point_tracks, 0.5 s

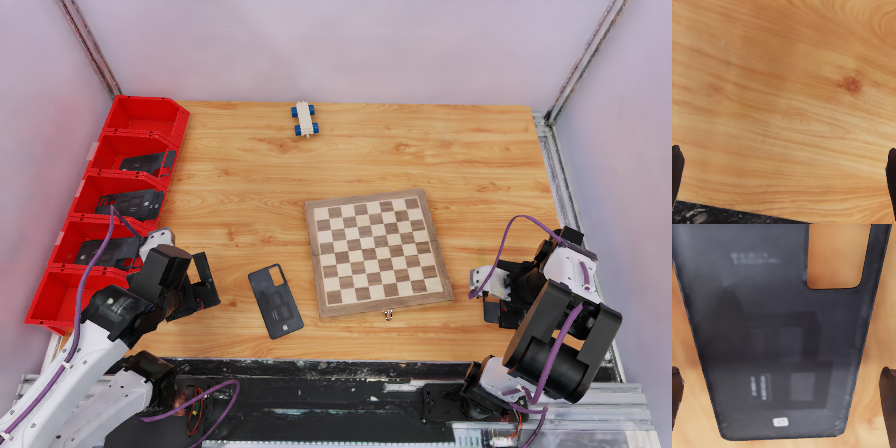R 402 175 1014, -11 43 89, 12 -89 44, 92. L -283 145 928, -3 -10 99, 95 -31 0, 91. Camera 992, 1 -49 -87
0: (554.9, 289.0, 0.907)
1: (526.9, 332.5, 0.989)
2: (523.9, 281.8, 1.039)
10: (171.0, 316.4, 0.808)
11: (217.6, 289.8, 0.928)
12: (163.2, 307.3, 0.928)

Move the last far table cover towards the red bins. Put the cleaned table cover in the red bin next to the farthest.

0: (554.9, 289.1, 0.906)
1: (526.8, 332.7, 0.989)
2: (524.0, 281.7, 1.039)
10: (214.8, 326.8, 0.823)
11: (251.0, 293.7, 0.942)
12: (198.6, 316.7, 0.940)
